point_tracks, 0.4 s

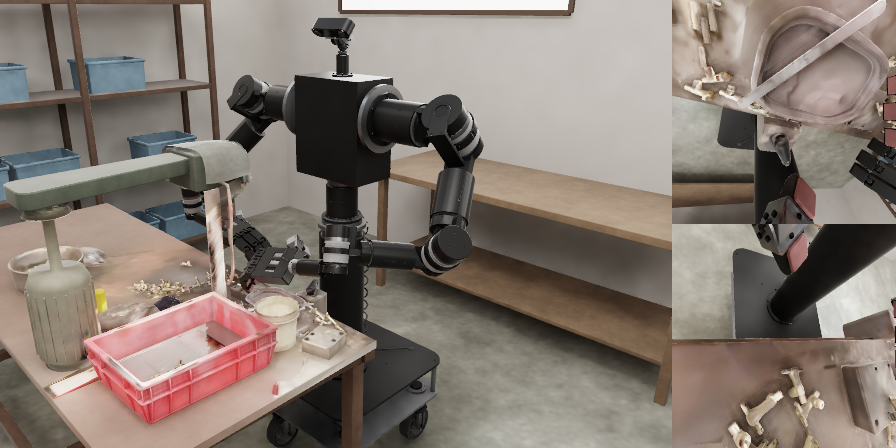R -301 113 2188, 96 12 26, 8 76 -65, 117, tips -37 84 168, 64 209 226, 63 236 200, 60 255 168. L -141 157 1876, 12 -38 92, 64 -68 -36, 115, tips -31 -93 164, 47 -215 210, 42 -240 184, 42 -259 152. Base. Camera 924, 0 -94 -34
0: (222.1, 251.2, 2.157)
1: (254.9, 240.3, 2.233)
2: (254.7, 269.5, 2.144)
3: (-0.037, 0.084, 0.168)
4: (0.064, 0.209, 0.226)
5: (0.063, 0.236, 0.200)
6: (0.060, 0.255, 0.168)
10: (284.0, 291.9, 1.765)
11: (304.8, 259.7, 1.851)
12: (278.6, 287.2, 1.900)
13: (-0.031, -0.093, 0.164)
14: (0.047, -0.215, 0.210)
15: (0.042, -0.240, 0.184)
16: (0.042, -0.259, 0.152)
base: (0.000, 0.000, 0.000)

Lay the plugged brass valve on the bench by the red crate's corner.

0: (221.5, 251.1, 2.157)
1: (253.9, 239.4, 2.233)
2: (254.5, 268.9, 2.146)
3: (-0.037, 0.084, 0.167)
5: (0.063, 0.235, 0.200)
6: (0.060, 0.254, 0.168)
10: (284.0, 291.9, 1.765)
11: (304.9, 259.5, 1.851)
12: (278.5, 287.3, 1.900)
14: (0.052, -0.217, 0.211)
15: (0.048, -0.243, 0.185)
16: (0.046, -0.261, 0.153)
